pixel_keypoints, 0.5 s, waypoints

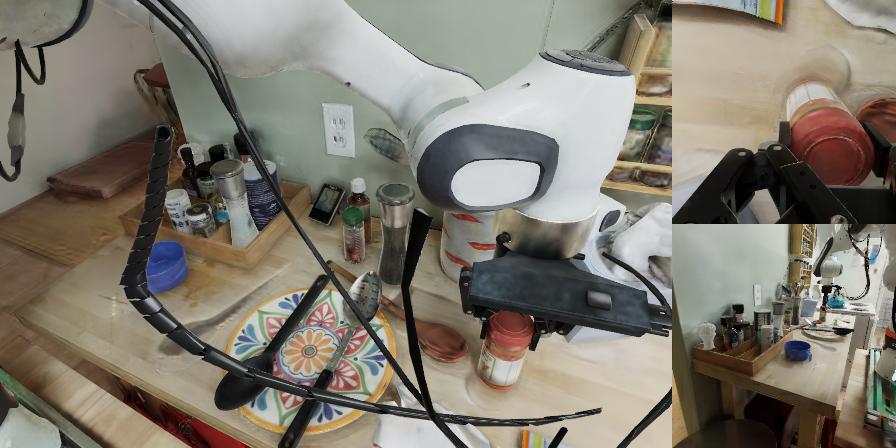R 225 146 513, 8 80 59, -93 -15 33, 56. Camera 528, -8 -81 -58

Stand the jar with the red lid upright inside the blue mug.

R696530455691645474661635449
